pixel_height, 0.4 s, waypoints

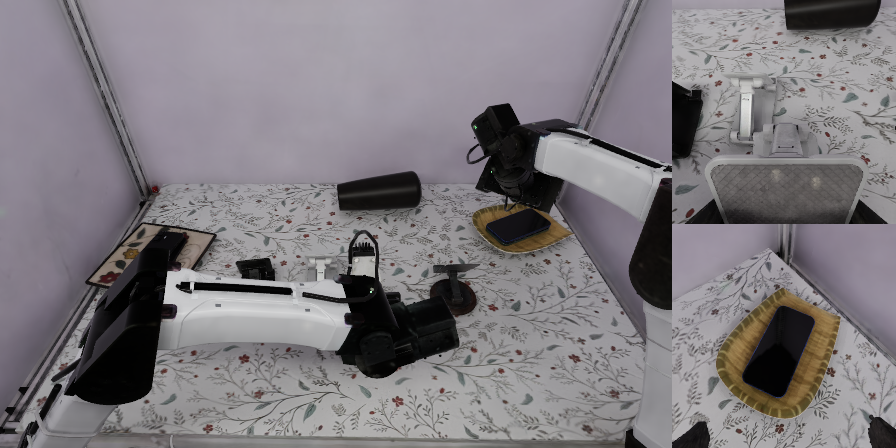R 363 472 647, 49 69 54, 77 -5 -64, 93. L 30 530 423, -8 52 85, 100 5 6, 65. Camera 668, -1 65 76, 100 1 0

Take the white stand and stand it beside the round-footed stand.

R510182233501465497501 L368291165506534496459
